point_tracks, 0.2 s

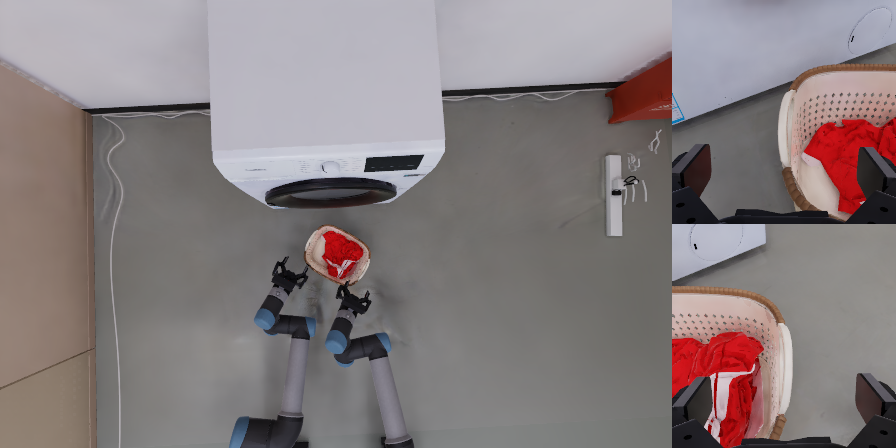R 93 271 1359, 34 -56 76, 88 48 -4, 85. L -170 169 1378, 36 -69 63, 90 44 -3, 85. Camera 1649, 0 -7 -100
0: (349.3, 308.9, 1.268)
1: (347.0, 281.5, 1.361)
2: (368.6, 293.4, 1.357)
10: (284.0, 285.4, 1.302)
11: (307.6, 268.4, 1.376)
12: (286.0, 257.6, 1.379)

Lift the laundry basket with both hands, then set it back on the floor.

0: (349.5, 309.2, 1.266)
1: (347.3, 281.7, 1.358)
2: (369.0, 293.7, 1.354)
10: (283.1, 285.3, 1.300)
11: (306.7, 268.2, 1.374)
12: (285.0, 257.4, 1.377)
